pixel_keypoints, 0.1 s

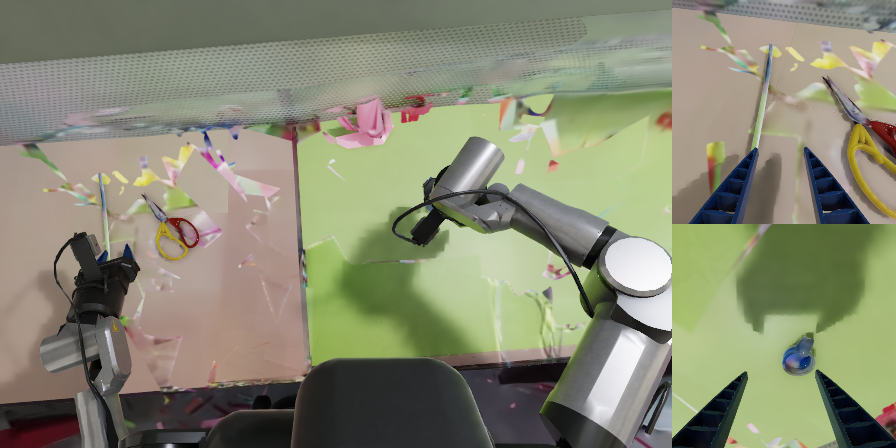R 244 -36 991, 14 14 98, -76 -62 20, 67. L -493 64 1019, -23 -55 81, 95 -30 6, 45. Camera 1023, -2 -28 -96

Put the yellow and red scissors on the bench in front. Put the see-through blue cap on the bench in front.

R616454524627490520593451521 L301544497319497505290519502
